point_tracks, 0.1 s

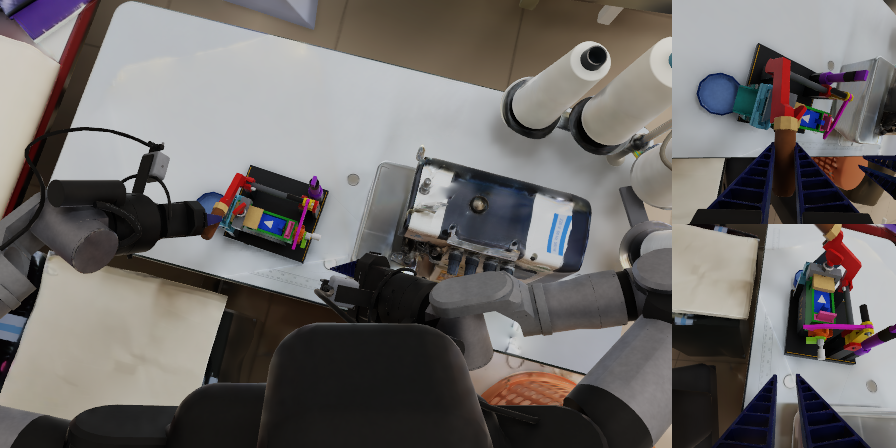R -5 92 1020, -68 -15 71, 20 -98 -2, 21. L -213 -10 1000, 49 -10 86, 86 -7 -50, 21. Camera 1159, 0 -18 -98
0: (384.1, 292.3, 0.934)
1: (331.0, 287.4, 1.020)
2: (335.6, 264.7, 1.019)
10: (160.1, 225.9, 0.897)
11: (221.7, 217.5, 0.990)
12: (203.8, 219.3, 1.010)

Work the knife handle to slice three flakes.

0: (384.0, 292.3, 0.934)
1: (330.9, 287.7, 1.020)
2: (335.7, 264.5, 1.019)
10: (164.8, 201.1, 0.881)
11: (219.6, 204.5, 0.984)
12: (210.3, 206.2, 0.993)
